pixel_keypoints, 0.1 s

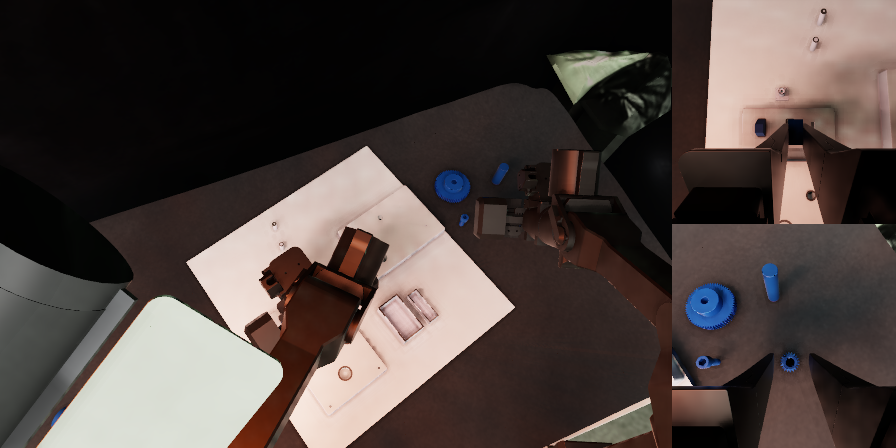R 305 -14 806, 3 -12 99, 100 4 -2, 32. L -49 117 733, -25 6 97, 80 -55 24, 9. Camera 778, -1 -42 -91

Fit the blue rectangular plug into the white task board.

R715501500670487500699489500 L485631504473611503461624505
